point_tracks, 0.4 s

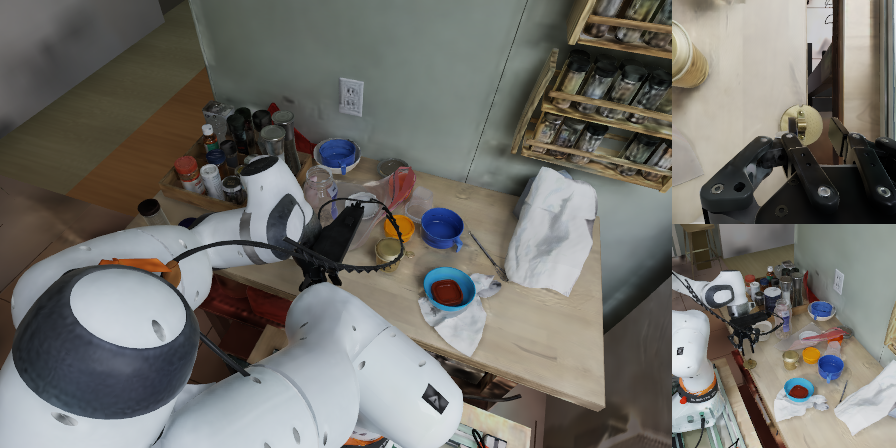R -7 142 888, 35 70 62, -39 71 -59, 37. Camera 854, 0 -64 -77
0: (311.5, 253.0, 0.813)
1: (337.7, 278.7, 0.904)
2: (327.4, 299.9, 0.871)

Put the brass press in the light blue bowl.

0: (313.4, 261.2, 0.841)
1: (338.4, 284.9, 0.934)
2: (328.5, 306.0, 0.899)
